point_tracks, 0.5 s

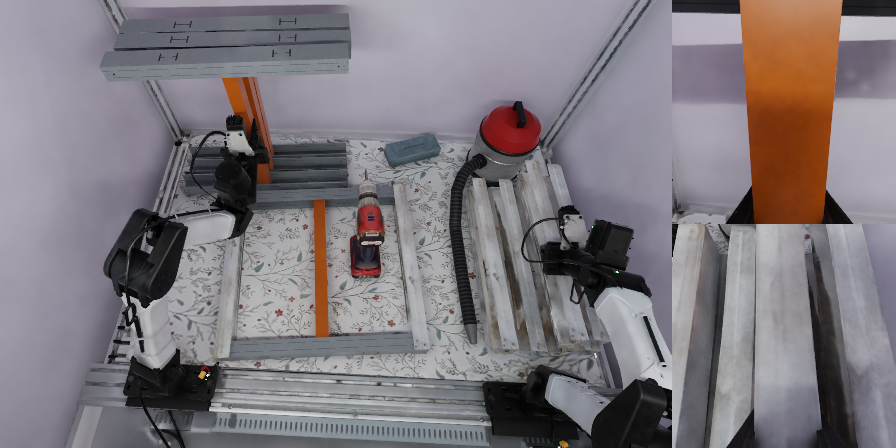R 496 60 896, 7 -19 98, 100 1 -7, 34. L -211 -236 928, -2 -95 30, 100 -3 -2, 30. Camera 955, -1 -49 -87
0: (579.9, 265.4, 0.779)
1: (539.6, 249.9, 0.898)
2: (564.0, 250.3, 0.894)
10: (244.9, 171.0, 0.892)
11: (257.8, 124.6, 0.928)
12: (236.8, 125.4, 0.929)

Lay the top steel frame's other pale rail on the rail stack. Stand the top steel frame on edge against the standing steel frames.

0: (577.2, 268.7, 0.790)
1: (542.9, 252.9, 0.909)
2: (556.2, 253.1, 0.907)
10: (247.0, 172.1, 0.898)
11: (255.5, 126.3, 0.935)
12: (243.5, 126.6, 0.935)
